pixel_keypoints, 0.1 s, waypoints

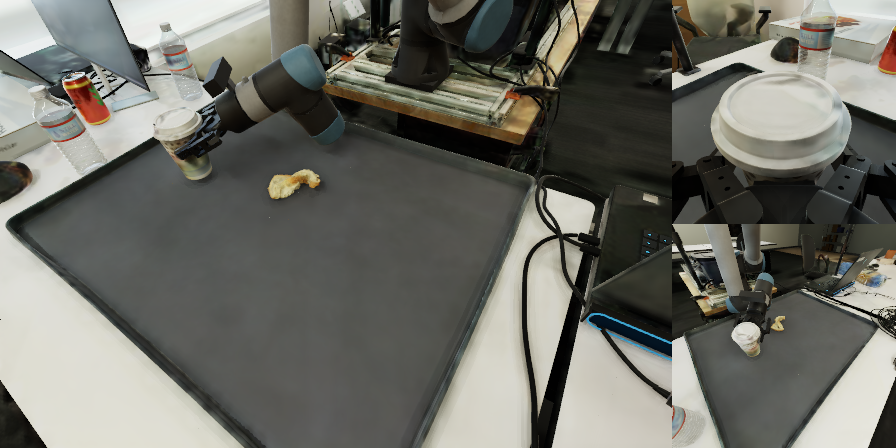R -297 -164 680, -87 37 32, -6 -73 68, 77. Camera 454, -7 -68 -73

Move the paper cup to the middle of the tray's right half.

R401348522349412522360369520
